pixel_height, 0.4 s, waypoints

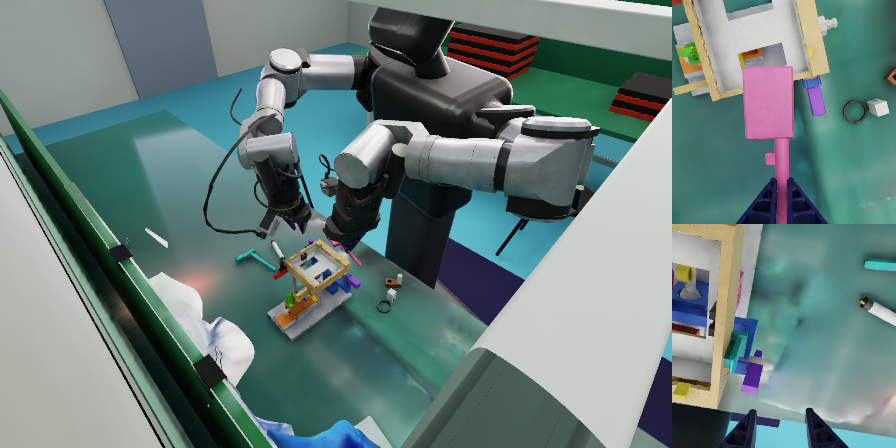R -106 669 748, 13 98 12, -84 5 54, 29. L 27 575 580, -12 97 22, 86 0 51, 7. Camera 871, 0 65 76, 100 0 0

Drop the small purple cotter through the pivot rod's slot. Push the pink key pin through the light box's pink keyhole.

R295224216465465518501 L348248297500500500493
